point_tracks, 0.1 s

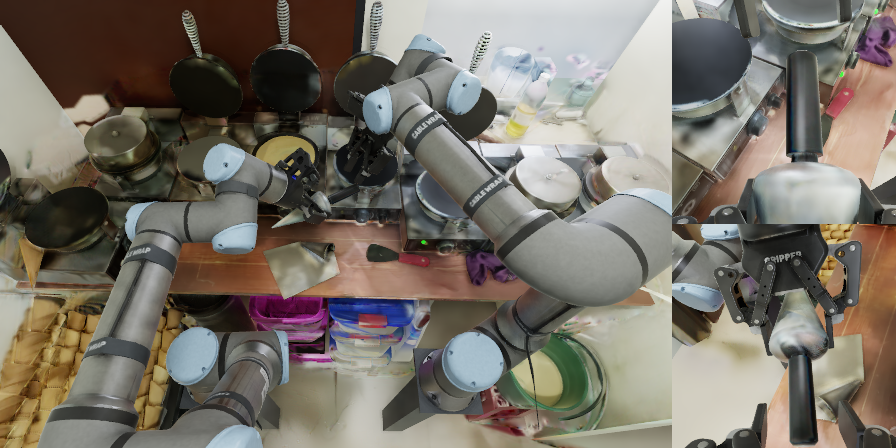R 42 -122 863, -47 77 42, -43 -62 66, 53. L -36 -46 892, 55 21 81, 45 74 -50, 66. Camera 1018, 2 -57 -82
0: (379.5, 129.7, 0.813)
1: (360.6, 181.7, 0.839)
2: (346.8, 166.0, 0.887)
10: (290.1, 192.3, 0.795)
11: (329.1, 218.3, 0.871)
12: (314.5, 193.8, 0.913)

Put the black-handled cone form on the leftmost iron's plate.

0: (379.9, 129.0, 0.813)
1: (361.1, 181.1, 0.839)
2: (347.3, 165.4, 0.887)
10: (290.1, 192.3, 0.795)
11: (328.1, 216.6, 0.874)
12: (315.5, 195.3, 0.910)
